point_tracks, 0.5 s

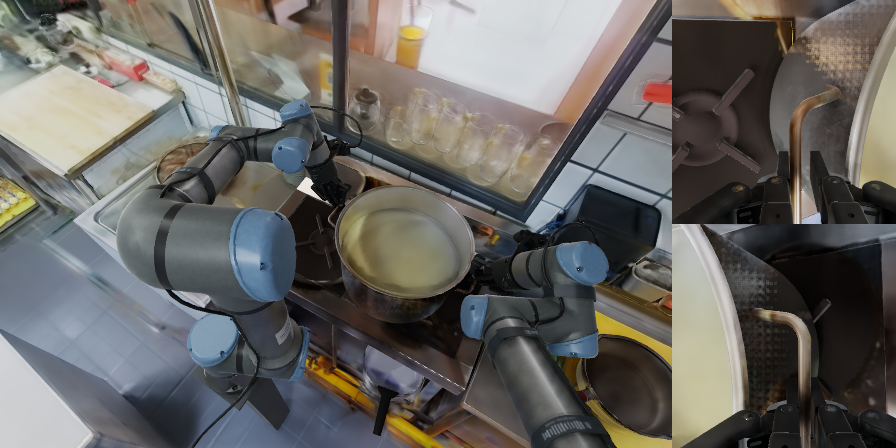R 346 136 906, -26 23 94, 76 65 5, 9. L 12 -46 1039, 36 72 60, 76 15 -63, 16. Camera 1006, 0 -59 -81
0: (508.3, 273.9, 0.793)
1: (470.2, 275.0, 0.905)
2: (478.8, 282.4, 0.907)
10: (324.4, 174.6, 0.967)
11: (345.1, 208.9, 1.028)
12: (335.3, 207.3, 1.051)

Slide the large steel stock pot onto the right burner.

0: (506.7, 273.7, 0.795)
1: (470.2, 276.1, 0.907)
2: (476.1, 281.2, 0.908)
10: (323.9, 174.3, 0.968)
11: (344.5, 208.6, 1.029)
12: (335.0, 207.1, 1.051)
